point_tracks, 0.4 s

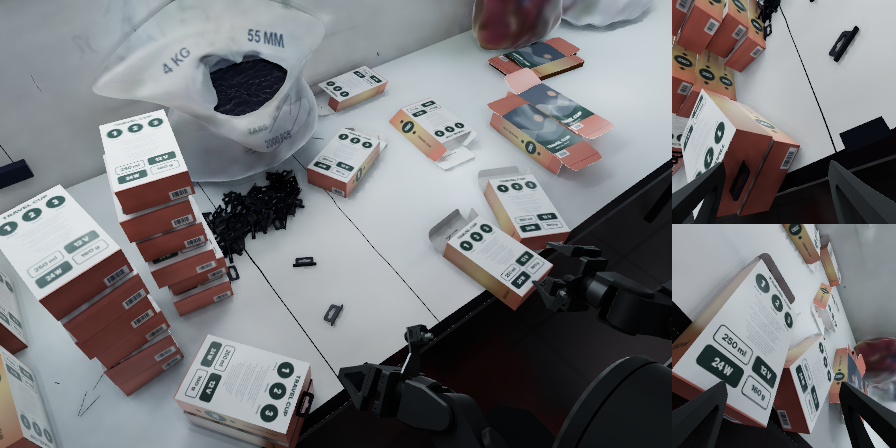R 404 78 873, -44 -35 83, 21 -94 -28, 79. L 39 246 737, -70 -9 71, 67 28 69, 72. Camera 832, -1 -66 -75
0: (603.6, 294.6, 0.774)
1: (537.1, 287.7, 0.887)
2: (554.8, 241.0, 0.859)
10: (421.6, 402.6, 0.652)
11: (377.1, 376.8, 0.769)
12: (341.2, 374.3, 0.705)

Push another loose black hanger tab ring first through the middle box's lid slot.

0: (622.3, 314.7, 0.788)
1: (555.3, 299.6, 0.903)
2: (563.8, 259.9, 0.849)
10: (366.6, 344.8, 0.702)
11: (353.0, 317.2, 0.829)
12: (307.3, 317.6, 0.783)
